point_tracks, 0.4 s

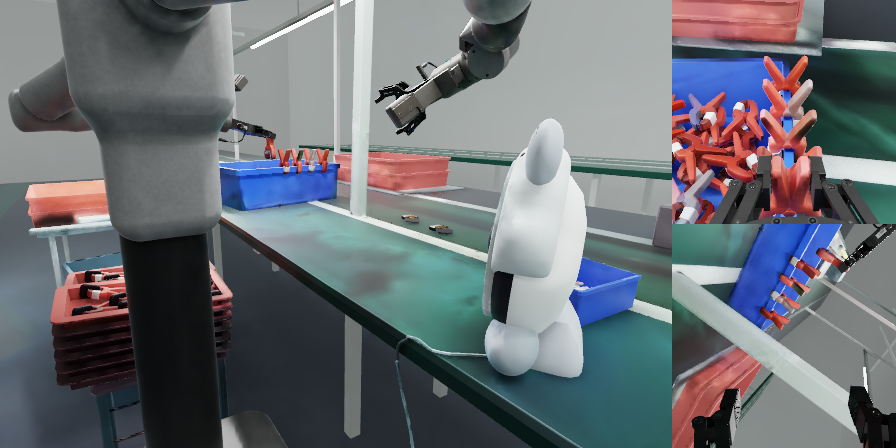R 116 -232 856, -53 16 83, -59 -78 -23, 71. L -201 -268 1225, 74 12 66, 63 20 -75, 24. Camera 242, 0 -97 -23
0: (432.1, 89.9, 0.757)
1: (402.6, 132.5, 0.867)
2: (378.6, 96.5, 0.846)
10: (233.8, 124.4, 1.146)
11: (273.5, 136.0, 1.209)
12: (266.1, 135.4, 1.242)

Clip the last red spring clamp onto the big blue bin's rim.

0: (432.2, 90.0, 0.757)
1: (402.7, 132.8, 0.867)
2: (378.5, 96.3, 0.846)
10: (234.3, 124.9, 1.146)
11: (271.9, 136.2, 1.218)
12: (268.5, 136.0, 1.232)
